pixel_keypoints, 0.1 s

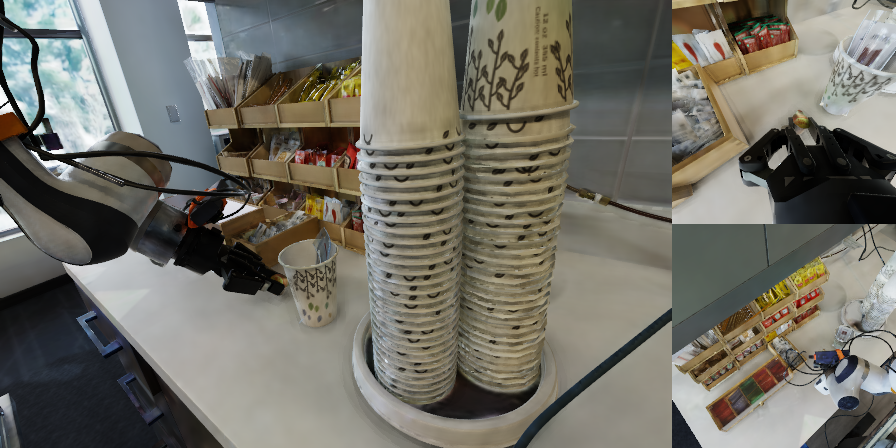R -107 104 582, 81 46 37, 21 35 -91, 32. Camera 331, -11 -92 -38

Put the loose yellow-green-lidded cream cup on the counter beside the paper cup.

R378547511440583489441592539
